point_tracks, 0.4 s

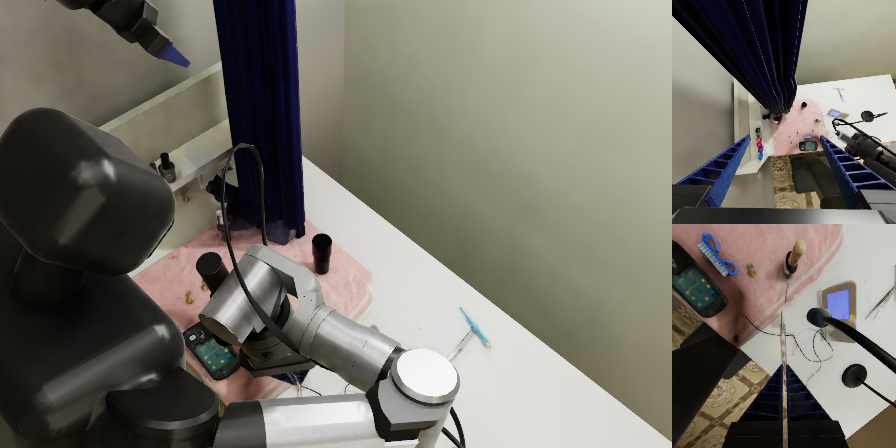R -62 244 1225, 16 50 85, 98 -18 -8, 7. L -235 -253 1080, 47 25 84, 59 63 -51, 103. Camera 1208, 0 -64 -77
0: (279.8, 351.6, 1.123)
1: (288.5, 380.7, 1.226)
2: (305.0, 377.9, 1.224)
10: (103.8, -1.4, 0.979)
11: (188.5, 64.4, 1.048)
12: (146.1, 19.4, 1.112)

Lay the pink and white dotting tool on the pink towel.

0: (261.0, 321.5, 1.148)
1: (264.3, 352.4, 1.250)
2: (276.7, 352.8, 1.249)
